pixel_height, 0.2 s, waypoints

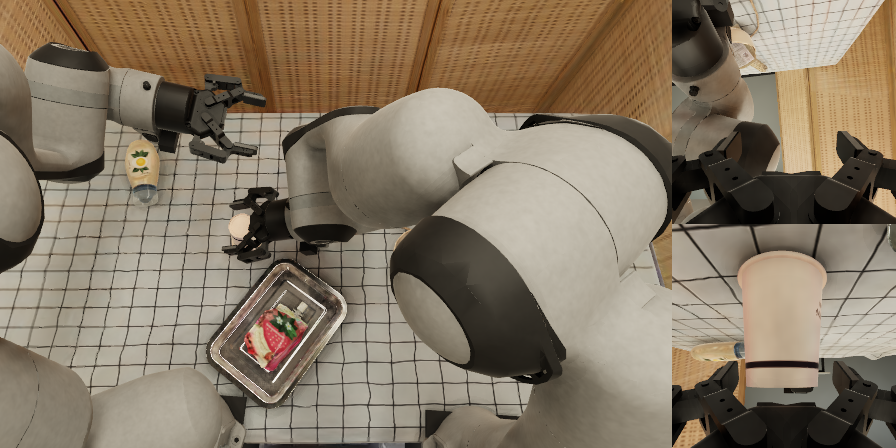R -201 790 316, -88 47 6, -7 0 -100, 84. L -126 606 425, 97 25 -8, 10 -8 99, 85. Camera 866, 1 93 38, 100 -1 0

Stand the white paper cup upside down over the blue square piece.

R236227081500500500501 L258126260500500500501
